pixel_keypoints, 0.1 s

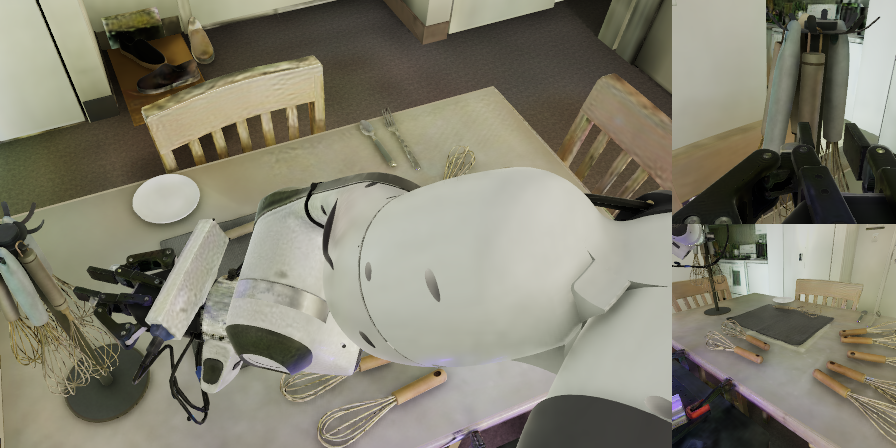R -302 74 734, -96 -16 22, 27 -74 61, 27. Camera 958, 0 -63 -77

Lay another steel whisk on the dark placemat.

R340609504242606500264556504
